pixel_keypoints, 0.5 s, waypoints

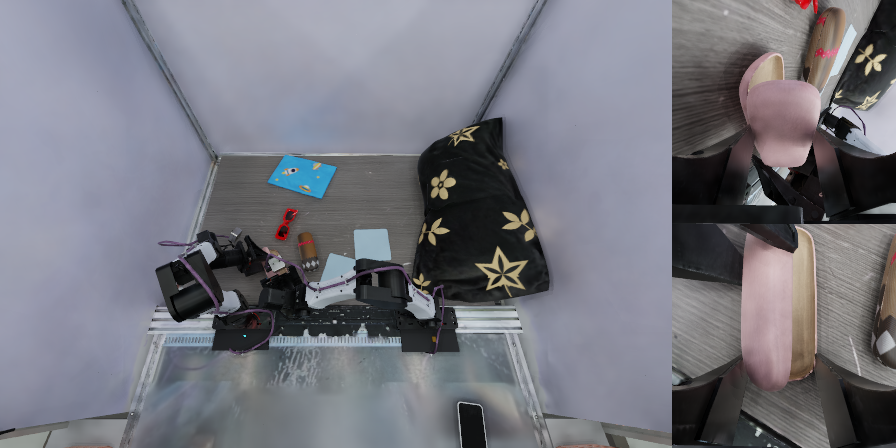R -191 210 955, -41 -33 85, 87 -42 26, 67. L -250 136 962, 72 -5 69, 50 -66 -56, 62. Camera 954, -1 -50 -87

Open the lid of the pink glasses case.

R457616503439594507457580500 L395573523430551502428566504
